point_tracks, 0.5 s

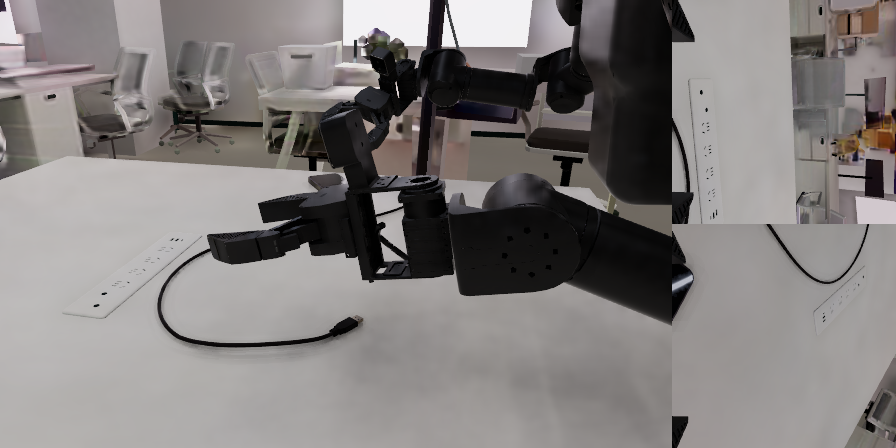R -9 -170 1158, -67 69 -26, -69 -46 56, 108. L -130 7 623, -91 9 41, 36 -34 87, 108. Camera 362, 0 -93 -37
0: (367.2, 113.4, 1.190)
1: (352.2, 158.9, 1.122)
2: (312.7, 137.3, 1.194)
10: (316.3, 220.1, 0.573)
11: (253.8, 212.4, 0.678)
12: (195.1, 250.1, 0.567)

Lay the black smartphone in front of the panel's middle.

0: (353.7, 111.8, 1.201)
1: (356.7, 163.8, 1.150)
2: (306.1, 145.5, 1.186)
